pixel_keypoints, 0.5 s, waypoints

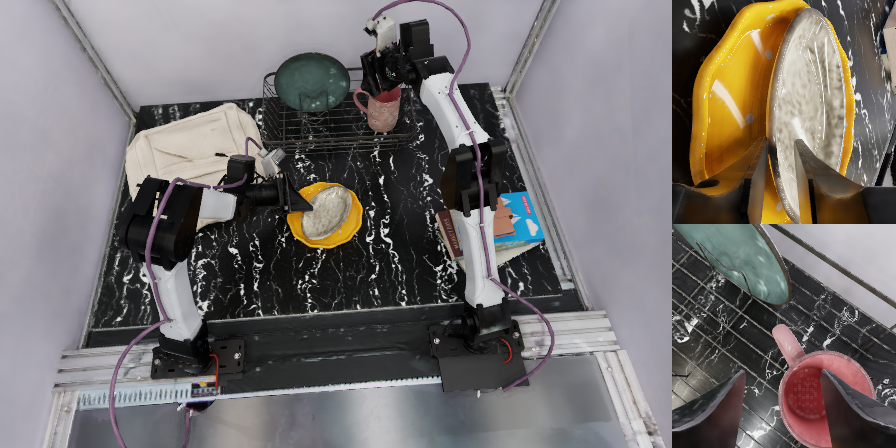R 93 -367 1036, -54 -33 77, 76 -59 28, 54. L -77 -46 1047, 83 -9 54, 54 -8 -84, 20. Camera 932, -2 -48 -88

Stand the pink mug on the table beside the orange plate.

R568291504525299504548277506 L414459463462453472456456466
